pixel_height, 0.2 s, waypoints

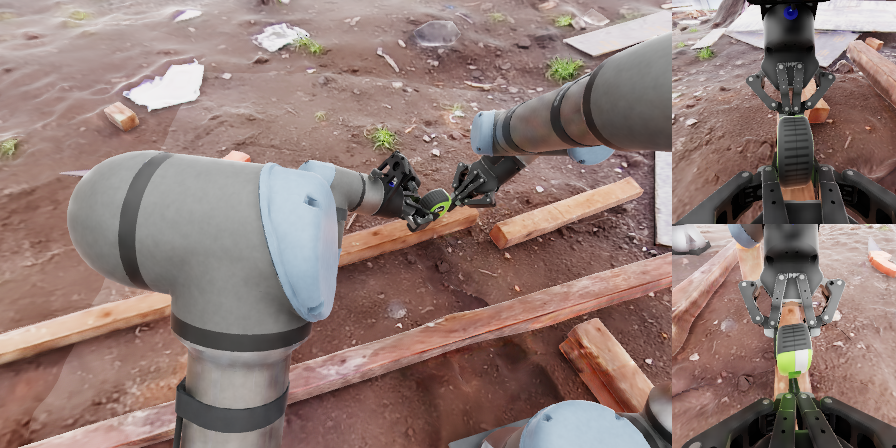R 242 675 603, -66 72 -22, -31 0 95, 0. L 195 670 588, 79 56 26, 31 2 -95, 36. Camera 768, -1 77 64, 100 1 0

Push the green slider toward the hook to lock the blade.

R450205099499500500499 L429210098500499501464
